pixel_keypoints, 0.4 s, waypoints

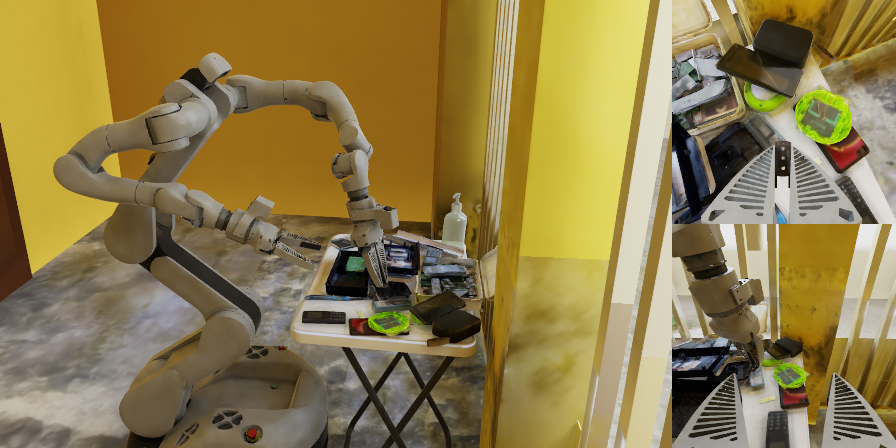R -56 85 1655, 92 38 6, -9 35 -93, 119. L 125 157 1752, 25 95 18, -53 30 -80, 17. Camera 843, 0 -94 -34

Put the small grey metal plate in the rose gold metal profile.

L541491532548553533553547529
